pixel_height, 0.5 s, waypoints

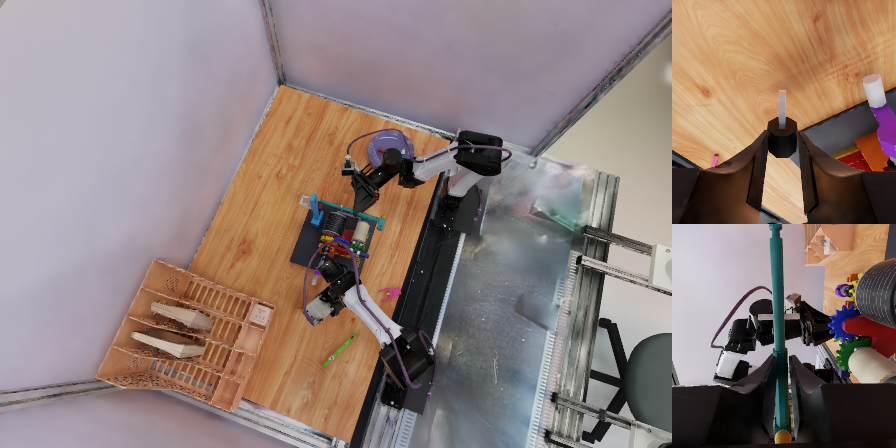R 60 1148 406, -77 0 -64, 1 100 -2, 14. L 13 1282 168, -21 97 -10, -66 -7 75, 26. Camera 1349, 0 95 30, 100 0 0

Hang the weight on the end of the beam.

R356210201500500500486 L321291162561522541474
